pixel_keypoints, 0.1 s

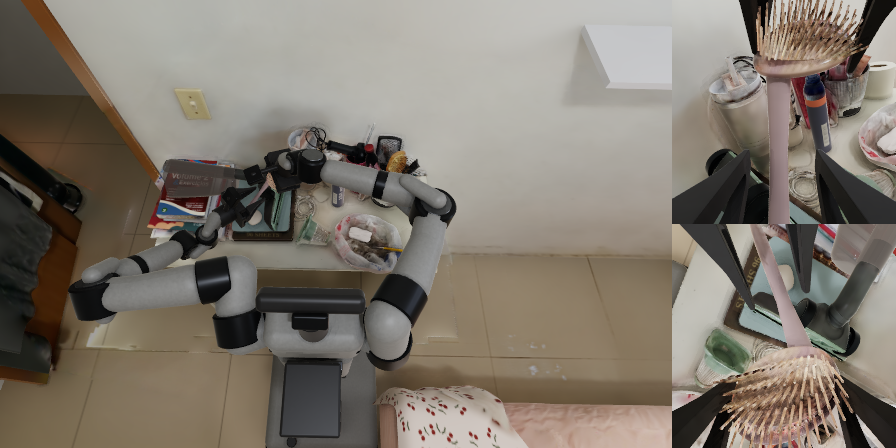R -167 -124 1076, -37 27 89, -38 -92 13, 62. L -230 -84 1110, 73 -52 44, 63 76 -14, 41. Camera 1235, 1 -47 -88

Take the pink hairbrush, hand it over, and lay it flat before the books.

R453409499445445502440426497 L387489500424460502420453497
